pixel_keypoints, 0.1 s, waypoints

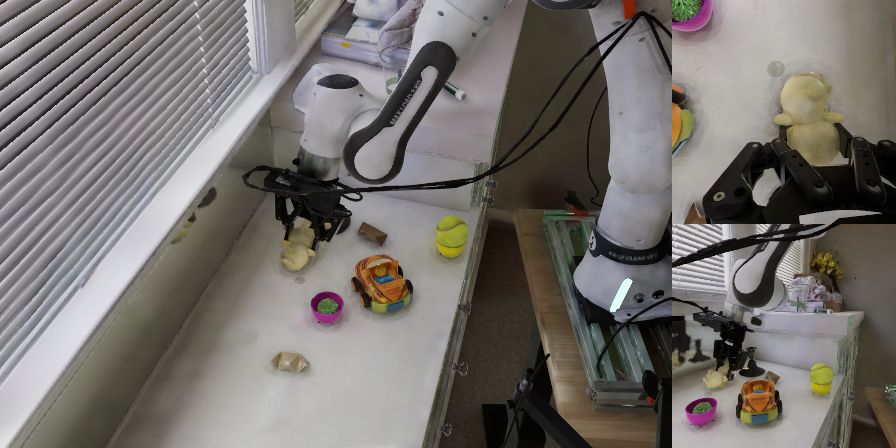R -68 37 1405, -21 82 53, -89 -38 24, 56. Camera 959, 0 -77 -64

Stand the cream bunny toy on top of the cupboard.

R477452500475534504459523498
